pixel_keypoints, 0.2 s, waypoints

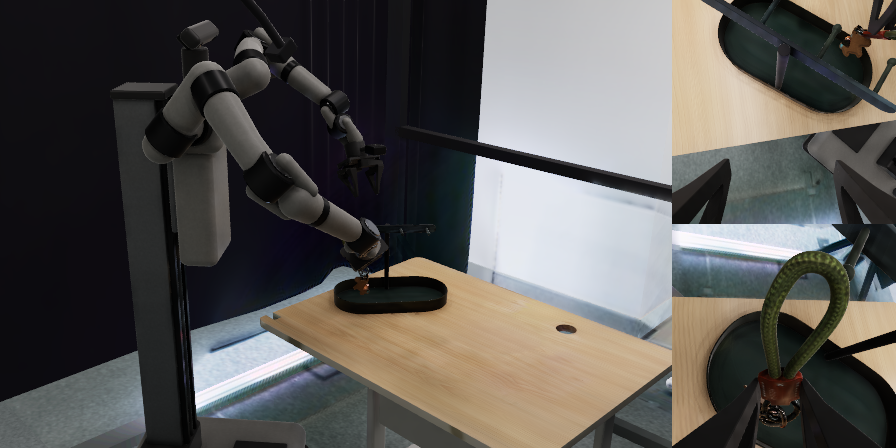R 55 91 1955, -15 36 92, 79 -53 33, 25. L 81 -87 2107, 24 96 -12, -83 14 -53, 64. Camera 889, 0 -94 -34

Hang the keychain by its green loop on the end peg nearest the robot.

R525540500514554506521548500 L520387500516454499544448501
